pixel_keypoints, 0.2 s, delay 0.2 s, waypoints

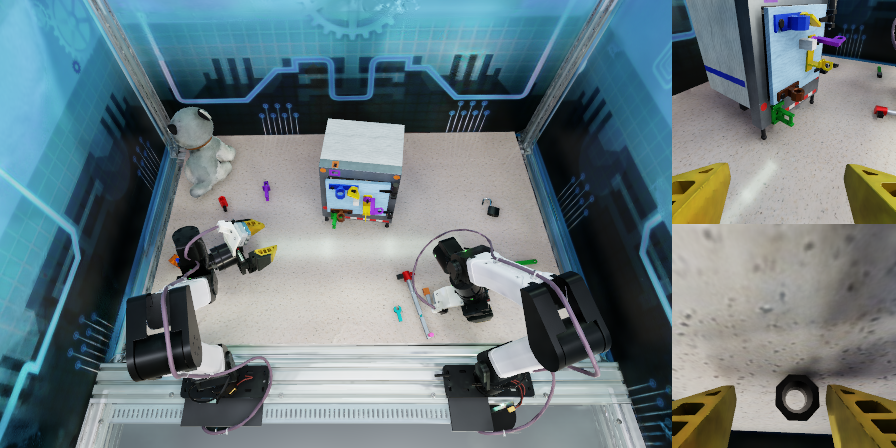R 364 203 995, 46 45 76, -7 -84 54, 49. L -169 34 953, 84 -38 38, 53 73 -44, 65. Camera 984, -1 -51 -86

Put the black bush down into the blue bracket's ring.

R632593505645636507637593508 L384551500440542498423500501
